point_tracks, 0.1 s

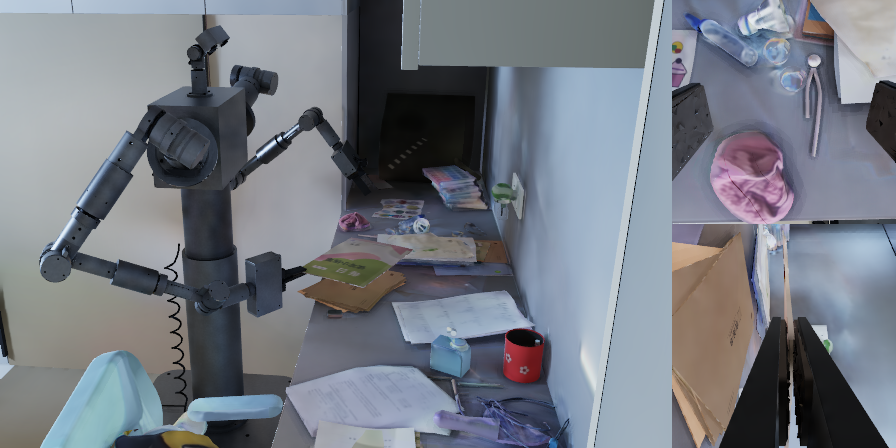R -97 127 1903, 74 -23 64, 0 -94 -34, 2. L 104 -124 2372, 59 78 20, -13 34 -93, 78. Camera 860, 0 -94 -34
0: (264.1, 284.1, 1.826)
1: (300.0, 275.1, 1.906)
2: (299.9, 267.5, 1.899)
10: (346.2, 158.2, 2.348)
11: (365.9, 191.3, 2.327)
12: (368.4, 182.8, 2.418)

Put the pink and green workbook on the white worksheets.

0: (264.0, 278.9, 1.821)
1: (299.9, 269.9, 1.901)
2: (299.8, 263.0, 1.894)
10: (346.8, 157.8, 2.347)
11: (366.5, 190.9, 2.326)
12: (368.9, 182.4, 2.418)
